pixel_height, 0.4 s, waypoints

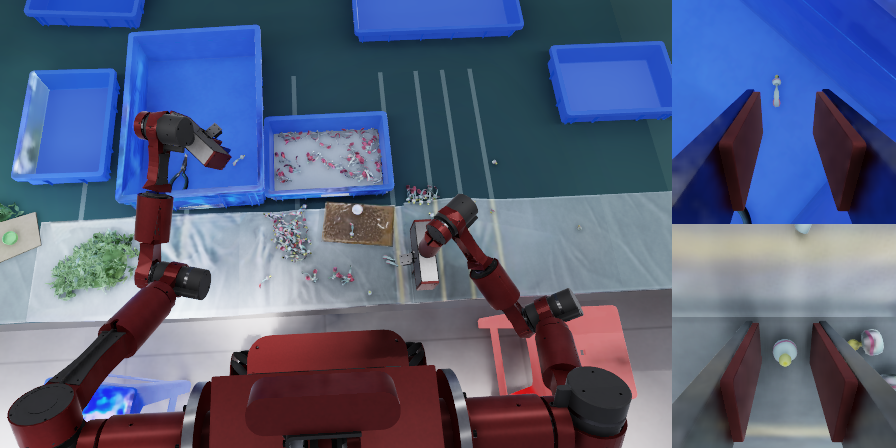R 223 1271 334, 0 100 0, -5 0 100, 26. L -292 1138 615, 31 90 31, 72 -1 -70, 26. Camera 1284, 1 94 34, 100 -1 0

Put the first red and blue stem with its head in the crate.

R417267012500500499474 L257160175502534494499
